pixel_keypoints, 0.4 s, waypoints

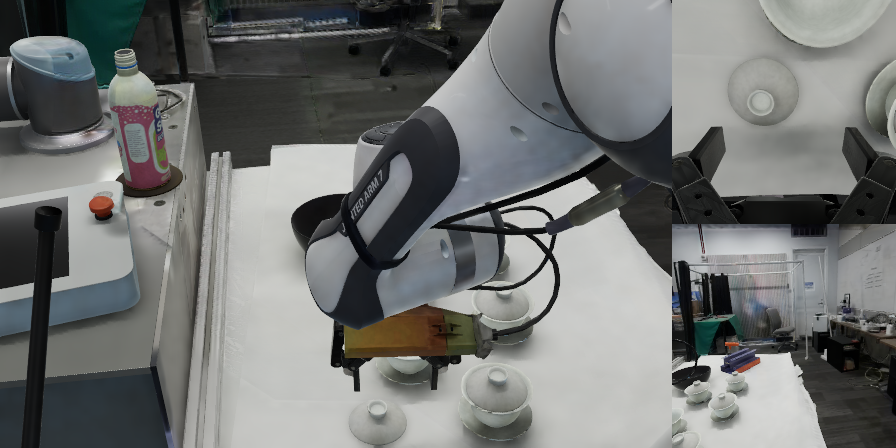R 72 197 891, 4 83 56, 100 -3 -3, 85. Camera 732, -4 -83 -55

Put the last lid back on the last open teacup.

R543648528500758525586756525
